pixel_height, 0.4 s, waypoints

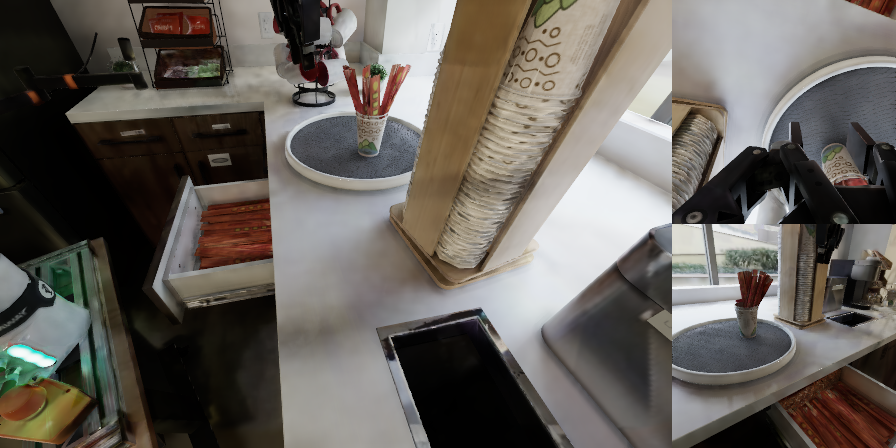R -55 113 530, 13 99 9, -49 -1 87, 36. Camera 416, 1 68 73, 100 -1 0

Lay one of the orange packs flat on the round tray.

R380045307520496494488
